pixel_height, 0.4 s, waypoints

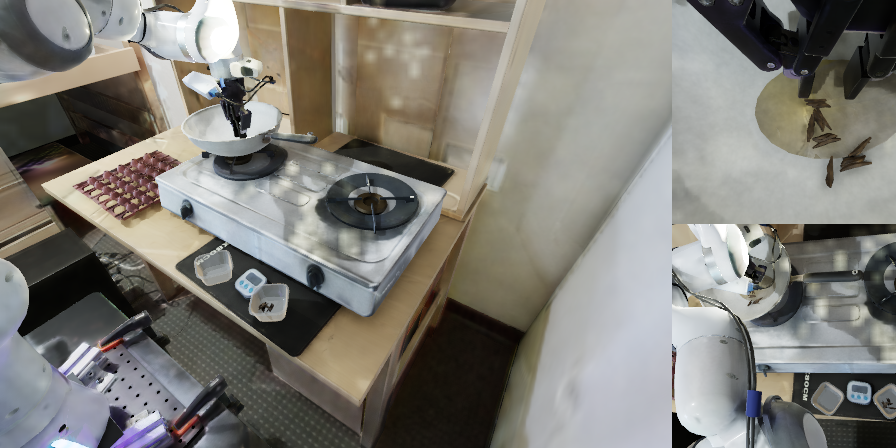R -282 448 919, -1 100 0, 66 1 -76, 29. Camera 624, 0 65 76, 100 1 0

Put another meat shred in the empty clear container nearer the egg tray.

R241138163500504499499
